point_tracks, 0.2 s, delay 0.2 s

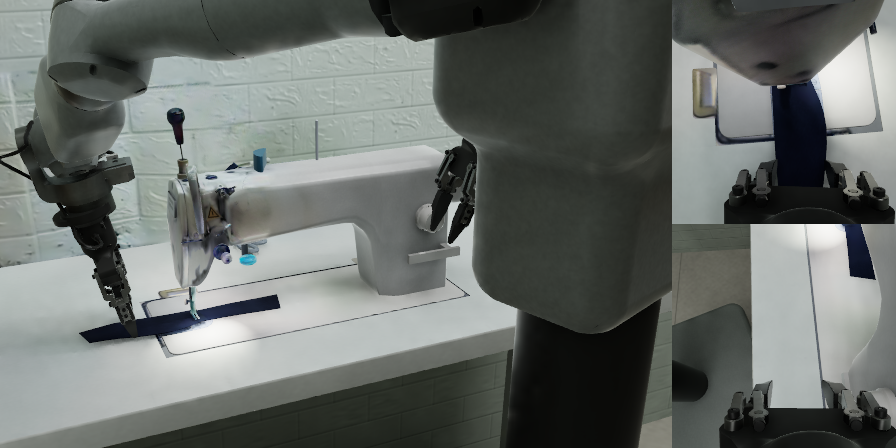R 154 8 1168, -35 91 20, -35 -33 87, 54. L -294 142 1171, 23 88 41, 31 34 -89, 52. Camera 561, 0 -94 -35
0: (476.1, 151.8, 1.144)
1: (455.9, 238.8, 1.136)
2: (431.8, 221.4, 1.200)
10: (102.4, 250.3, 1.122)
11: (133.7, 334.3, 1.139)
12: (129.1, 312.0, 1.204)

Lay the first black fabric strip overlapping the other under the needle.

0: (475.9, 151.7, 1.144)
1: (456.0, 238.8, 1.136)
2: (431.6, 221.3, 1.201)
10: (102.0, 250.4, 1.122)
11: (134.1, 336.8, 1.133)
12: (128.5, 309.7, 1.210)
